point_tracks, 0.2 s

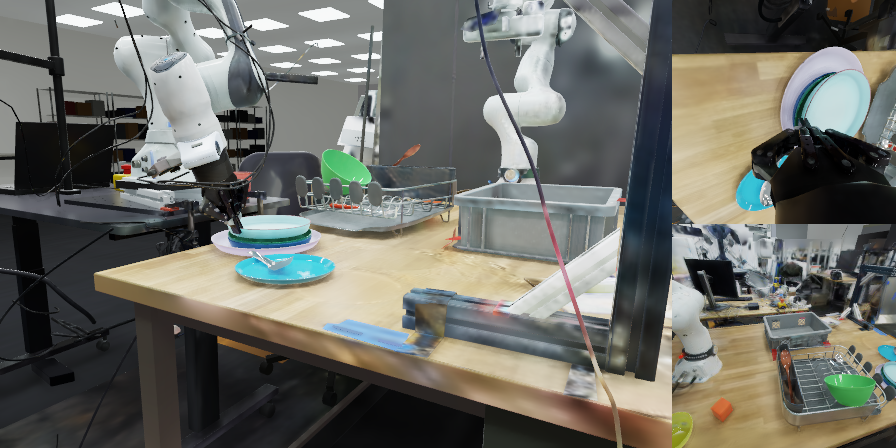R -206 7 979, 25 85 46, 56 -51 65, 3. Camera 237, 0 -98 -18
0: (215.3, 175.1, 0.924)
1: (232.8, 230.1, 0.972)
2: (240.4, 224.4, 0.986)

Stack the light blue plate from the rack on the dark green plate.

0: (216.2, 181.7, 0.923)
1: (234.4, 235.9, 0.972)
2: (241.1, 230.8, 0.985)
